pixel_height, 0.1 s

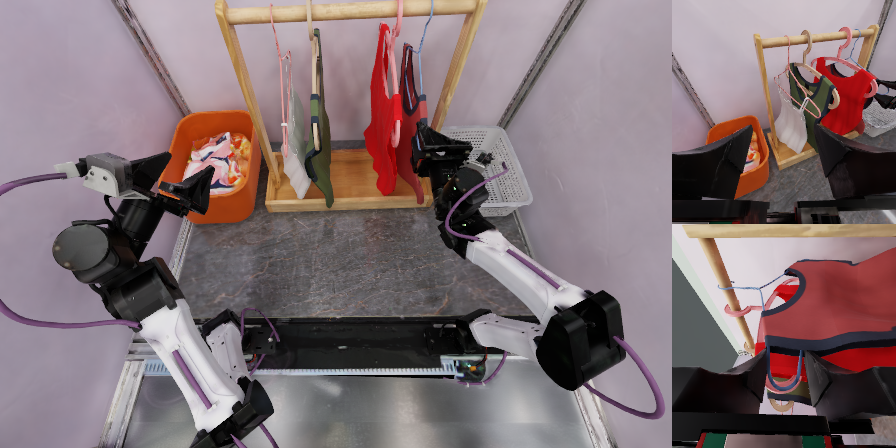R 180 476 502, -1 -18 98, -1 98 18, 48. L -277 377 339, 34 -24 91, 94 6 -34, 85. Camera 855, -3 87 49, 100 3 0

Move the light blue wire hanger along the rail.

R421135379500500500518 L184164478500500500500
